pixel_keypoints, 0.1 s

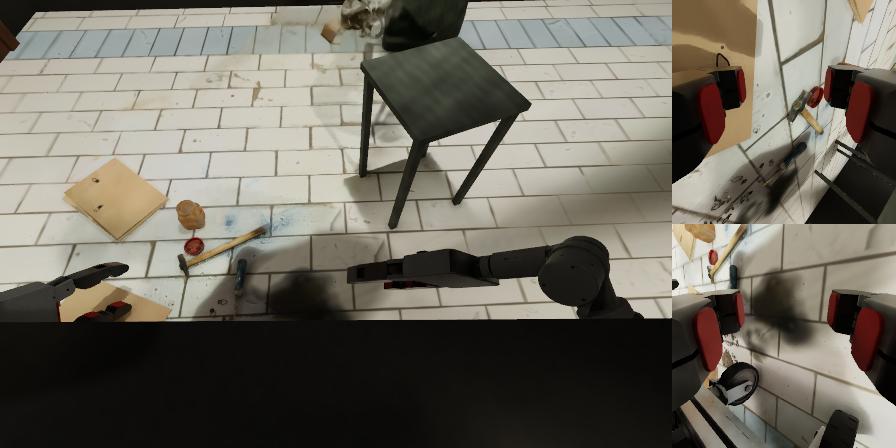R 91 141 818, -61 21 76, 79 24 57, 106. L -626 186 932, 34 -20 92, 13 -96 -26, 106. Base. Camera 968, 0 -51 -86

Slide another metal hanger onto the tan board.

R572576500517577500552587500 L243623504287567503289625503 B500500500
